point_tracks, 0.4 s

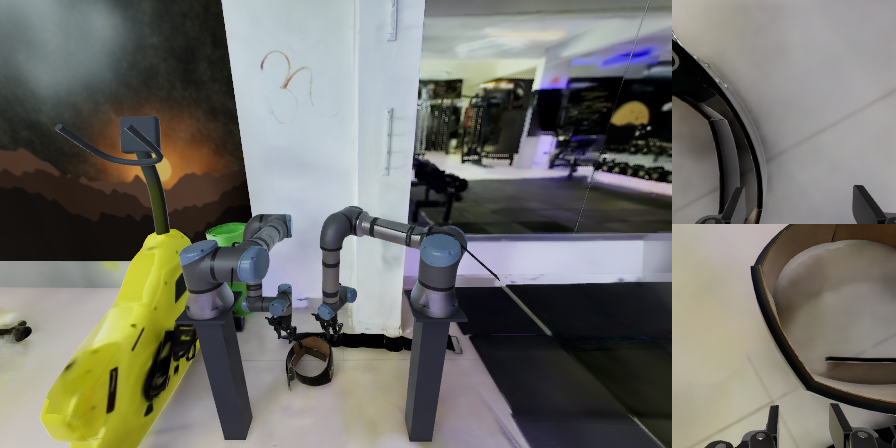R -23 612 1387, 5 99 14, -86 -3 51, 38. L -284 644 1421, -4 98 19, -87 -13 47, 74. Camera 1212, -2 -94 -34
0: (330.7, 316.3, 1.370)
1: (336.4, 338.5, 1.372)
2: (327.3, 335.8, 1.401)
10: (284.9, 320.5, 1.398)
11: (278.3, 337.3, 1.443)
12: (291.5, 343.2, 1.399)

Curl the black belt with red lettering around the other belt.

0: (332.0, 315.1, 1.372)
1: (336.9, 337.8, 1.372)
2: (328.5, 333.2, 1.414)
10: (286.5, 316.2, 1.431)
11: (279.4, 331.7, 1.483)
12: (290.9, 340.1, 1.416)
